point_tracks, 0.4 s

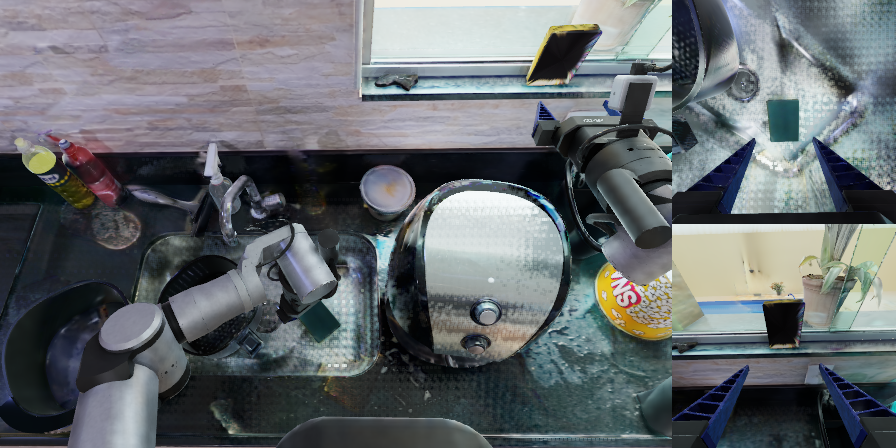R 379 -189 673, 1 -75 67, 100 -1 -2, 102. L -56 178 946, -2 38 92, 77 -58 26, 85. Camera 1027, -3 -45 -89
0: (606.1, 152.9, 0.593)
1: (535.7, 105.6, 0.674)
2: (613.6, 104.6, 0.671)
10: (309.1, 290.8, 0.836)
11: (329.2, 289.1, 0.960)
12: (292.2, 318.6, 0.933)

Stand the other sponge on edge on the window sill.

0: (607.2, 152.7, 0.592)
1: (536.5, 105.3, 0.673)
2: (615.2, 104.1, 0.670)
10: (309.0, 293.9, 0.859)
11: (328.4, 292.1, 0.983)
12: (292.8, 320.4, 0.957)
